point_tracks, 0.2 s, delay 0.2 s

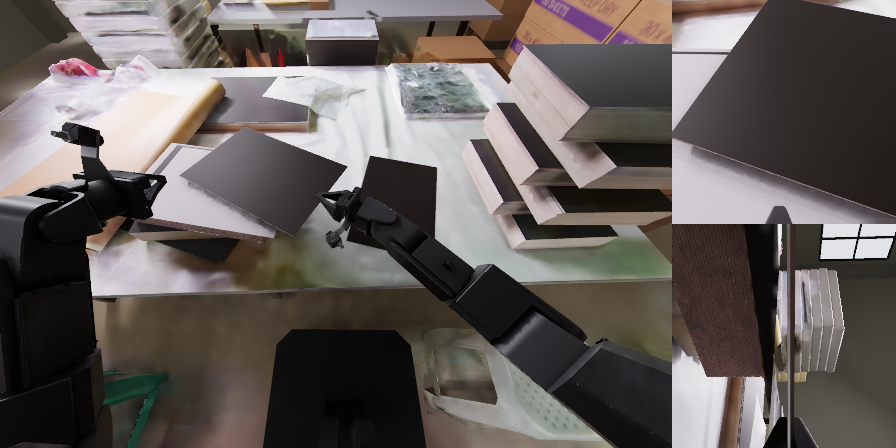R -36 -69 523, -86 -42 28, -1 -54 -84, 2. L -340 -84 407, 15 -48 87, 99 14 -9, 0. Base. Camera 564, -1 -52 -86
0: (365.1, 216.1, 0.489)
1: (321.9, 199.2, 0.532)
2: (321.3, 193.5, 0.514)
10: (87.6, 205.3, 0.303)
11: (164.9, 181.3, 0.406)
12: (155.4, 180.0, 0.408)
base: (0.000, 0.000, 0.000)

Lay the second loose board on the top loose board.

0: (380.5, 226.2, 0.471)
1: (339.7, 201.4, 0.522)
2: (339.8, 196.2, 0.505)
10: (87.9, 205.3, 0.303)
11: (165.1, 181.3, 0.406)
12: (155.5, 180.0, 0.408)
